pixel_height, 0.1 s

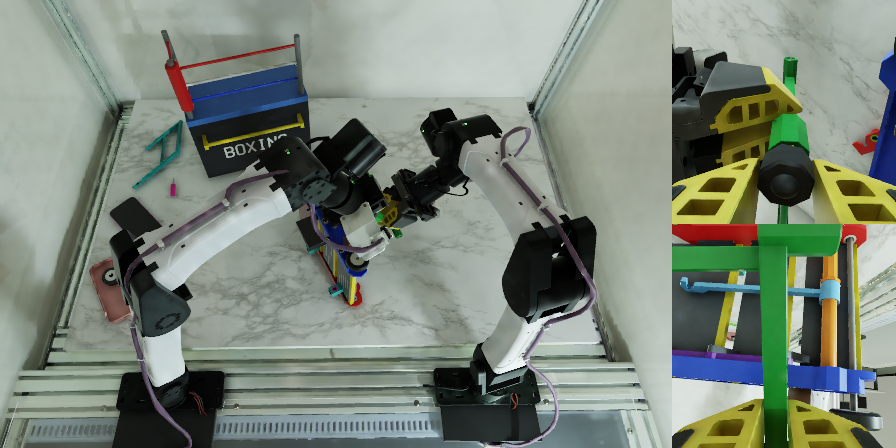R 91 737 439, -70 68 -21, 37 10 -92, 10. L 61 683 422, 44 86 26, -80 51 -30, 25. Camera 946, 0 87 50, 100 -1 0

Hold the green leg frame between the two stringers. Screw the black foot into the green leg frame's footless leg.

R382218209500500500490 L369212257509518507496
